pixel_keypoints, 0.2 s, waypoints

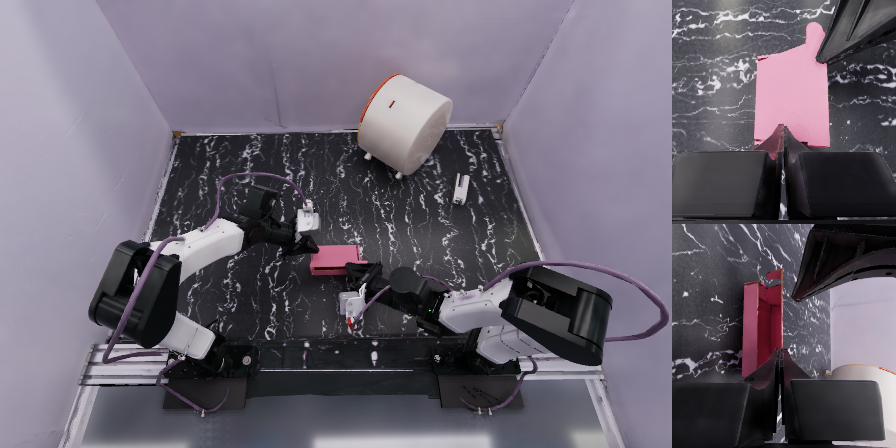R 30 110 825, -85 -22 48, -3 -88 -47, 1. L -53 63 853, 87 23 43, 3 86 -51, 0. Camera 856, 0 -51 -86

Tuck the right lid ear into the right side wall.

R557590502512572501512564505 L435523499480544495480534495
